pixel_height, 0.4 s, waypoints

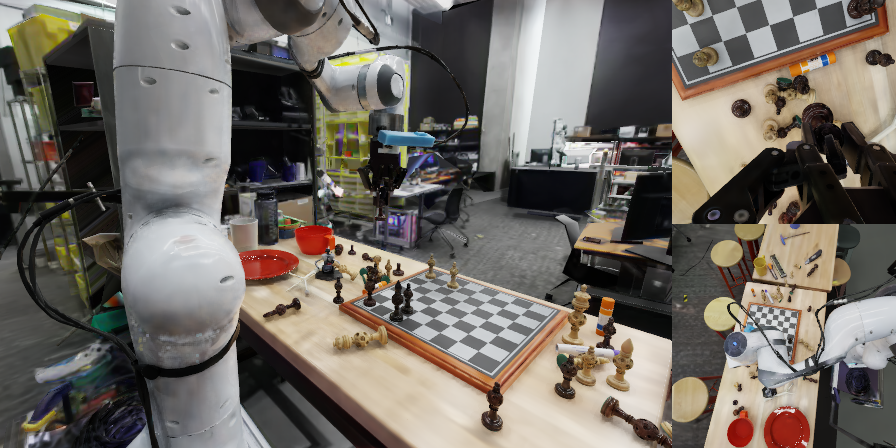R 119 149 845, -3 100 -4, -92 -4 -38, 24. Camera 391, 0 24 97, 100 0 0

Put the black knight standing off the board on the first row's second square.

R384236195502493496476
